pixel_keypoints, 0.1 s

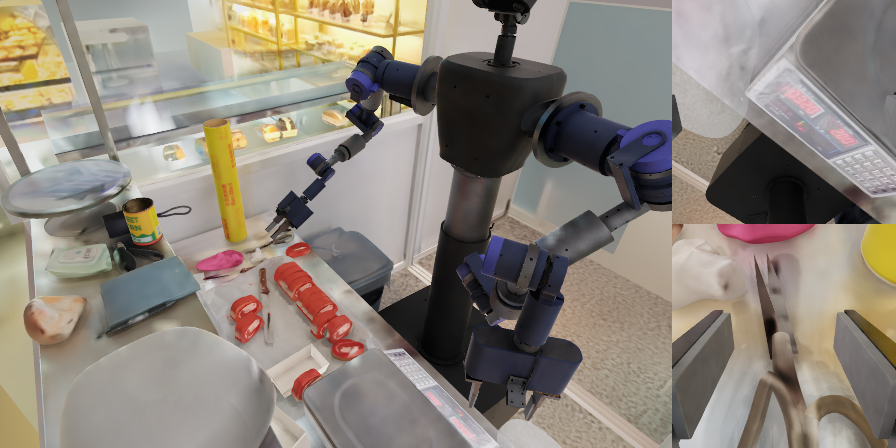R -245 32 1541, -70 71 1, -49 -49 72, 45. L 296 327 732, -2 83 55, -97 -15 18, 90. Camera 948, 0 -83 -56

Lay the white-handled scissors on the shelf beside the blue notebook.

R457483502437522504432511499 L681706500632760500695780500
